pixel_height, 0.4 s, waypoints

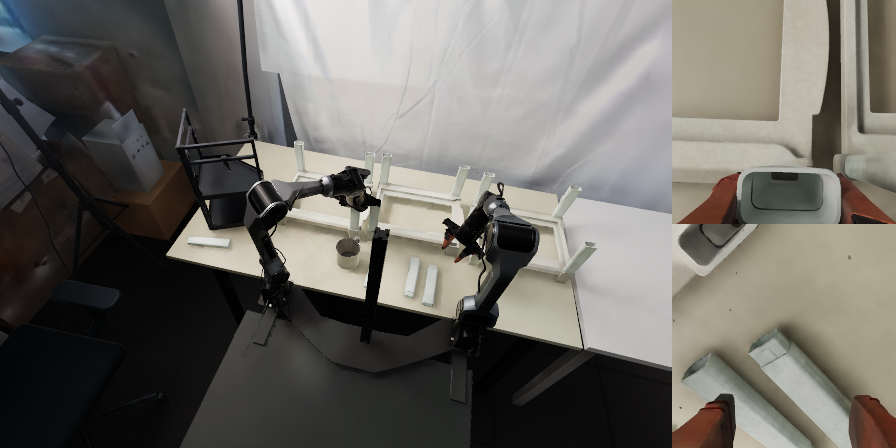R 382 943 702, -28 96 -7, 55 10 -83, 53. L 66 861 843, 10 88 47, 97 2 -24, 36. Camera 1048, 0 75 66, 100 0 0

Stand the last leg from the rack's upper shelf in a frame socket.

R423253085496435491499 L352212162491497507464
